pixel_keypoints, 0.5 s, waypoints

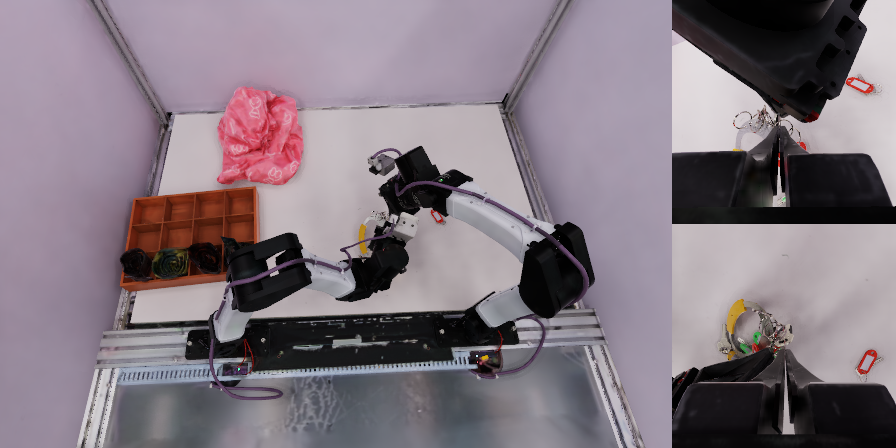R 144 -27 957, -39 7 92, 72 -60 35, 3. L 136 3 958, 27 -77 58, 94 34 2, 2. Camera 947, 0 -47 -89

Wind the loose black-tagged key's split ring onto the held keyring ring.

R573471486554487497557481492 L544558499556502497550498498
